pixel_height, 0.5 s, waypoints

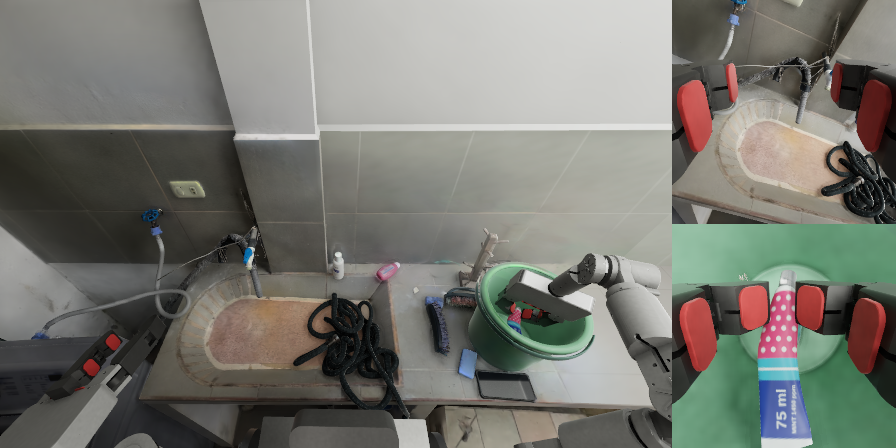R 612 945 496, 16 95 27, 84 1 -55, 3. L -498 677 313, 0 36 93, 95 -29 11, 106. Camera 1109, -1 71 70, 100 2 0

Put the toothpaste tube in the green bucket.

R507328066499500501497 L134332432
